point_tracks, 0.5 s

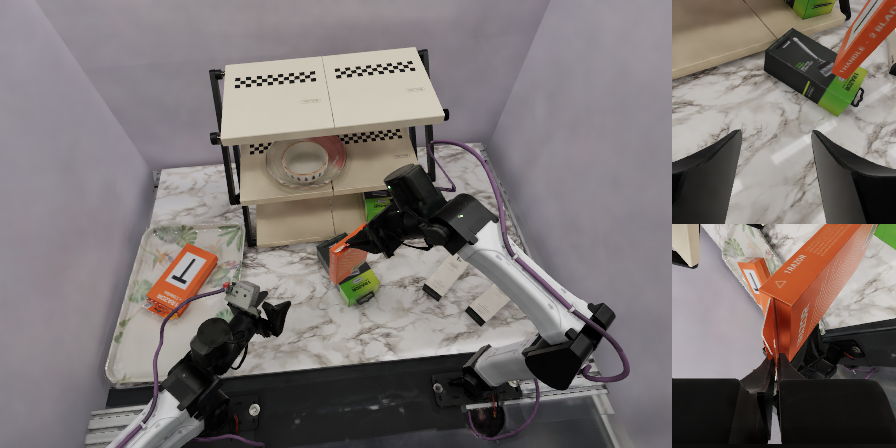R 38 35 769, -54 11 83, 52 83 22, 2. L -141 173 864, 47 -63 62, 88 26 -39, 60. Camera 962, -2 -55 -83
0: (393.9, 235.7, 0.669)
1: (351.8, 236.5, 0.766)
2: (357.3, 245.3, 0.771)
10: (242.3, 342.4, 0.790)
11: (289.2, 305.3, 0.848)
12: (260.7, 293.3, 0.880)

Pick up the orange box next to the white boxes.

0: (393.9, 235.6, 0.669)
1: (352.1, 236.9, 0.766)
2: (357.0, 244.9, 0.771)
10: (259.4, 332.3, 0.783)
11: (313.4, 303.7, 0.815)
12: (287.8, 281.8, 0.850)
